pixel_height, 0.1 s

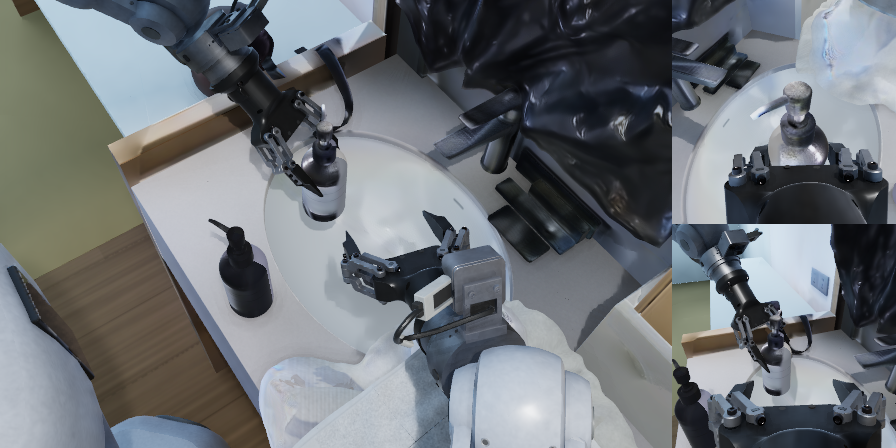R 55 612 377, -25 47 84, 96 -1 29, 89. L -10 708 514, 62 71 -34, -48 0 -87, 60. Camera 821, 0 85 53, 100 0 0

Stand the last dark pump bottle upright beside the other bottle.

R386225209500500500501 L320177112500502501459
